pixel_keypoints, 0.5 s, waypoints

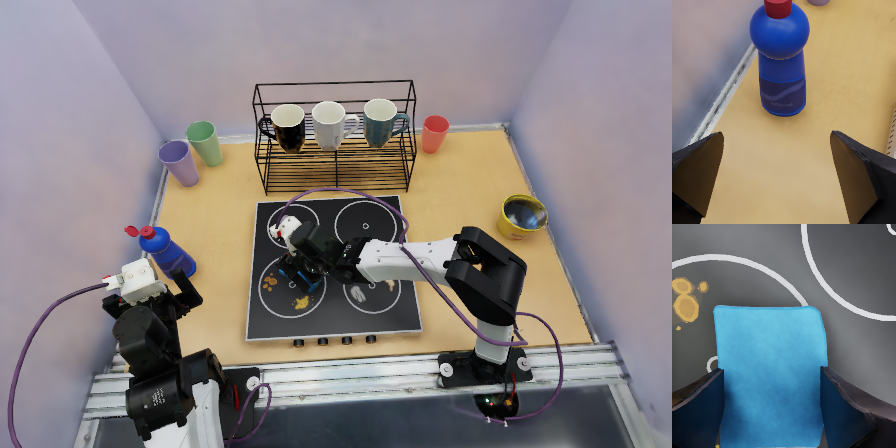R -83 109 891, -56 4 83, 57 -70 42, 65. L -352 127 724, -42 -62 66, 90 -39 21, 84. Camera 879, -2 -52 -85

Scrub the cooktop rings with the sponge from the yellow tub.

R497576477465581491476560472 L333667500353577500299611499
